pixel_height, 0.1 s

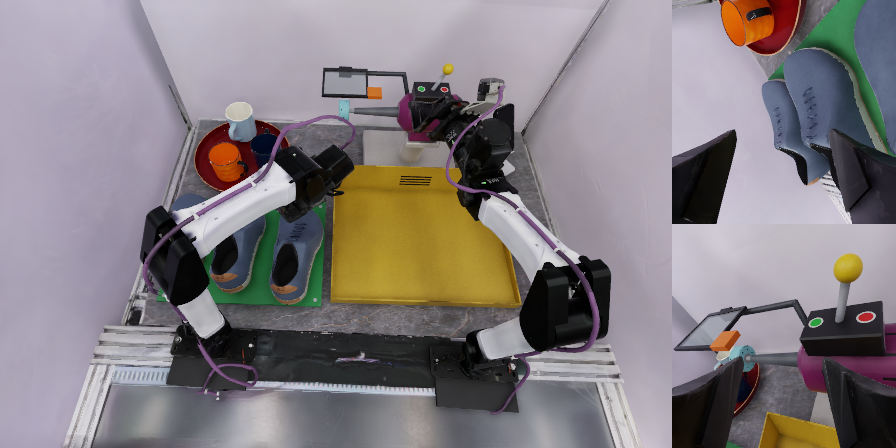R 206 544 614, -30 -15 94, 85 41 33, 70. L -134 677 482, -37 70 62, 43 72 -55, 83. Camera 903, 1 86 50, 100 -2 0

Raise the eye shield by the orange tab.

R414109352519498489459 L273190226500500500501
